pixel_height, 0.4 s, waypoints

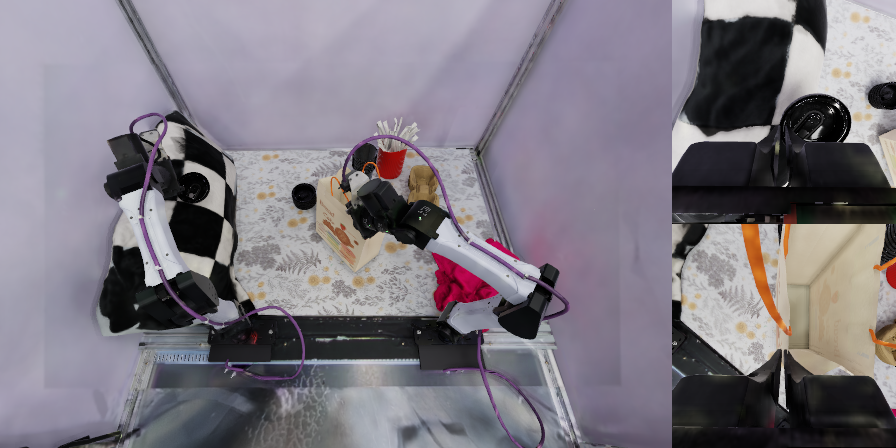R 40 691 414, -48 67 57, 76 0 65, 2. L -450 645 503, -23 71 67, 95 0 32, 7. Camera 957, -2 86 51, 100 2 0

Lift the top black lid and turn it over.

R357224265499500500524 L175189312500500500493
